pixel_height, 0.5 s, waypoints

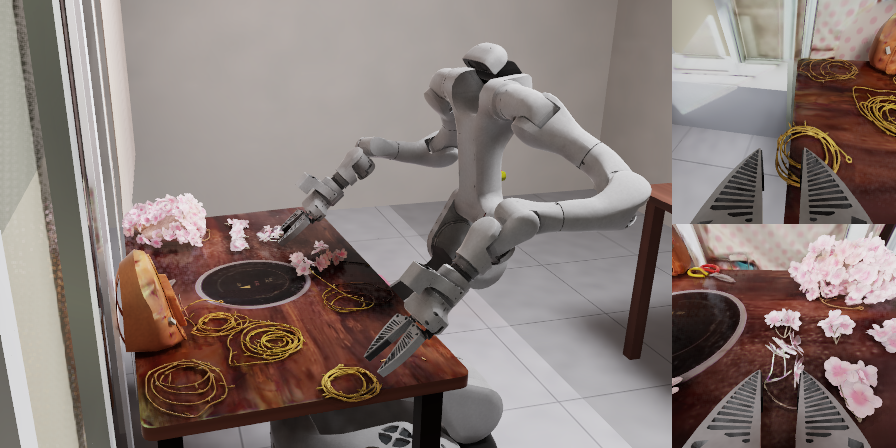R -169 793 2045, -71 66 -23, -30 0 95, 48. L 85 746 1239, -68 67 -29, -39 0 92, 51. Camera 821, 0 34 94, 100 0 0

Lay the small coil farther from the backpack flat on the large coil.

R282239024500500500538 L379362075500499500499
